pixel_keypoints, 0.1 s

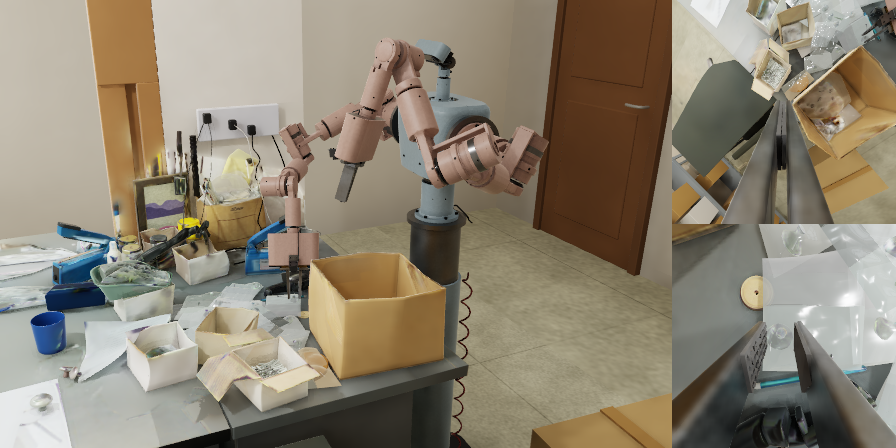R -124 209 1924, 2 100 -1, -100 2 -3, 24. L 14 -65 1445, -29 92 26, 37 -14 92, 0. Camera 899, 0 -94 -34

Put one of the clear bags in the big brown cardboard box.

R462542502466601502459602503 L522381500508456500505458500
